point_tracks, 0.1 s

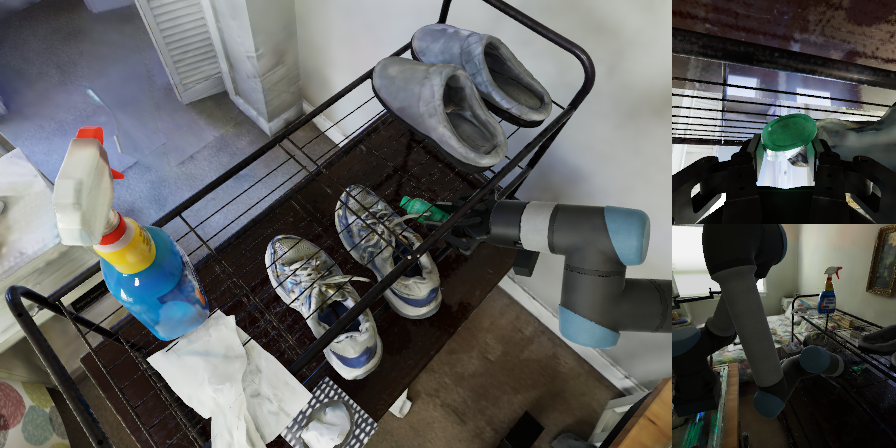R 184 -13 766, -73 -10 68, -48 78 -40, 35. Camera 866, 1 -46 -89
0: (506.3, 223.5, 0.684)
1: (445.0, 205.0, 0.777)
2: (433.1, 228.7, 0.755)

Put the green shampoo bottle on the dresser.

0: (507.5, 226.9, 0.681)
1: (443.3, 213.6, 0.769)
2: (438.5, 222.2, 0.761)
